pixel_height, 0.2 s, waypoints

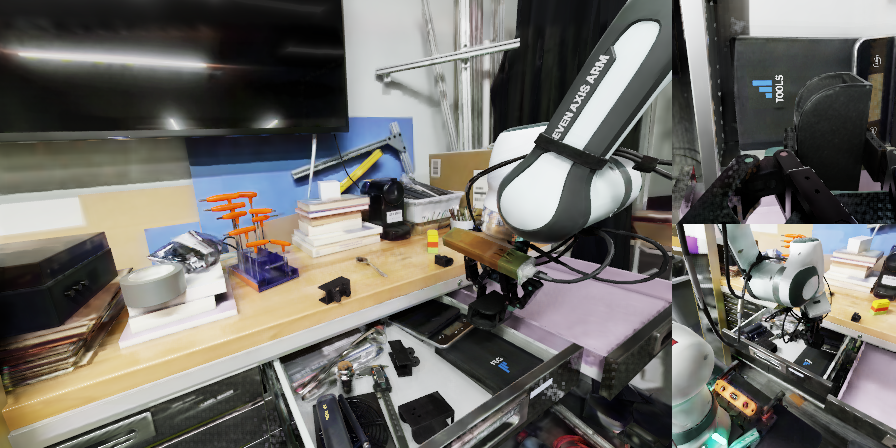R 297 309 497, 0 98 18, -48 -16 86, 45. Camera 657, -2 23 97, 100 7 0

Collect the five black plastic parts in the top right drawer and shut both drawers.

R518298358510539508460
